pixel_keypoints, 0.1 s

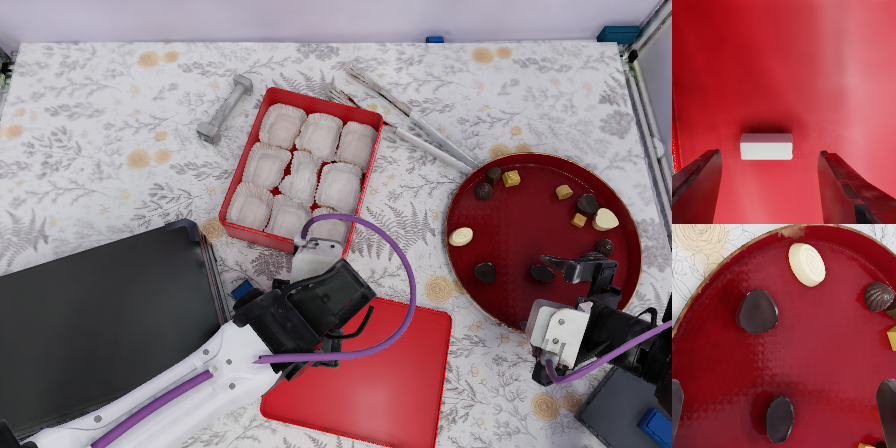R 254 90 631, -64 -29 71, 20 -96 -21, 88. L -42 166 706, 4 8 100, 99 13 -5, 42. Camera 755, 1 -34 -94

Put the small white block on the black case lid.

R801670500688664500712546500 L460705518491688516446678514
